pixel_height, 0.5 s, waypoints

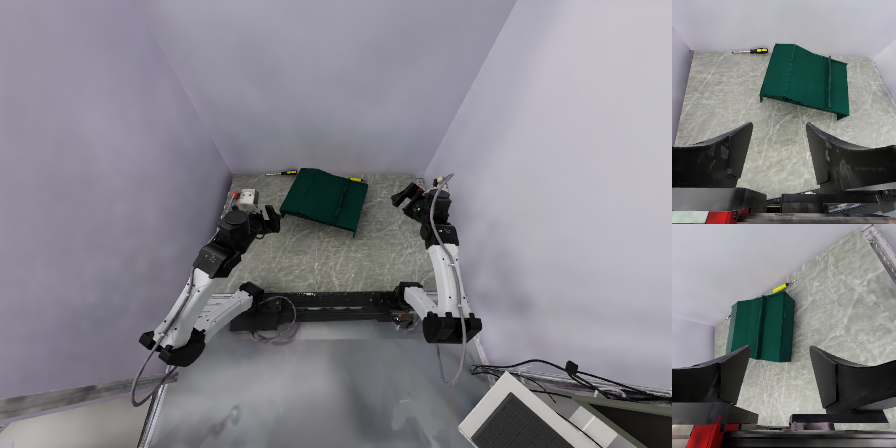R 274 652 487, -9 42 91, 83 54 -16, 87. L -223 637 407, 16 33 93, 98 -16 -11, 77. Camera 965, 2 86 51, 100 -3 0

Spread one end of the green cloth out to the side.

L291216286503503506491
